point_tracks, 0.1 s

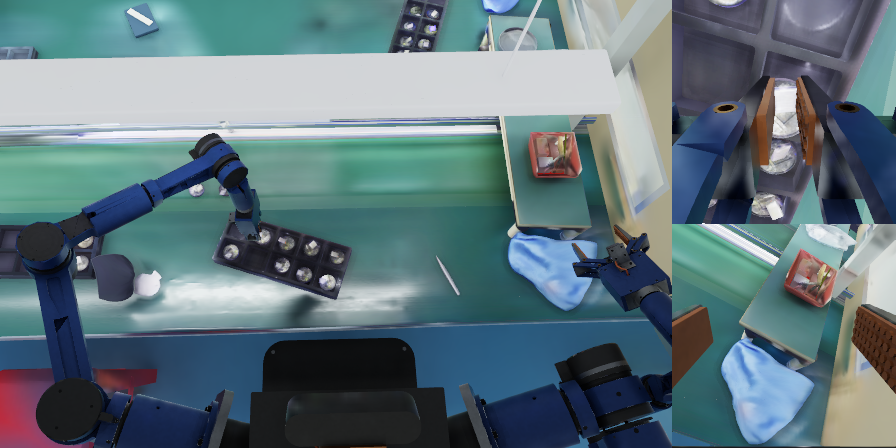R 515 28 1002, -5 -51 86, 88 -43 -20, 75. L -208 24 1317, 0 38 93, 3 -93 38, 12. Camera 1295, 0 -38 -93
0: (627.6, 273.9, 0.899)
1: (571.3, 248.0, 1.012)
2: (618.5, 227.7, 0.992)
10: (249.2, 215.0, 1.205)
11: (257.1, 227.3, 1.323)
12: (255.9, 238.8, 1.311)

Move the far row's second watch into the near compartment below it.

0: (627.6, 273.9, 0.899)
1: (571.3, 247.9, 1.012)
2: (618.5, 227.6, 0.992)
10: (247.5, 218.2, 1.203)
11: (255.4, 232.3, 1.318)
12: (254.5, 239.5, 1.310)
